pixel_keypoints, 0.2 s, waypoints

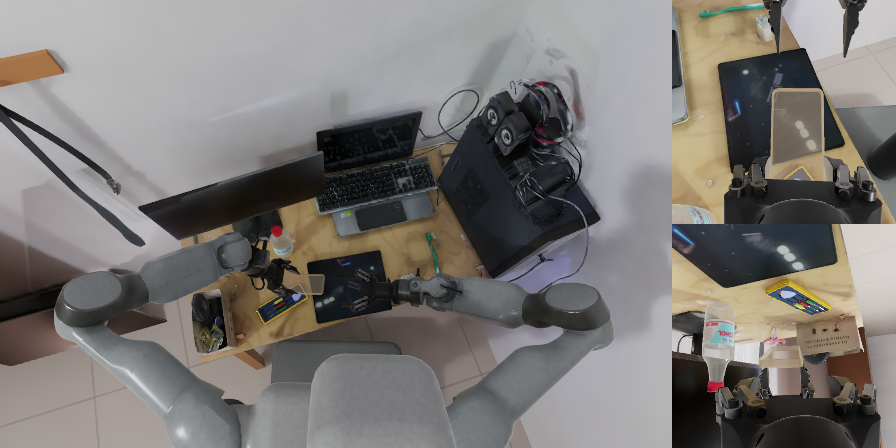R 1 191 1236, -93 1 37, -14 91 -38, 79. L -120 182 1285, 54 37 76, -9 92 -38, 61. Camera 1406, 0 -37 -93

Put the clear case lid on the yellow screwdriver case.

R558598483521568486515621483 L435581505457604516458586505
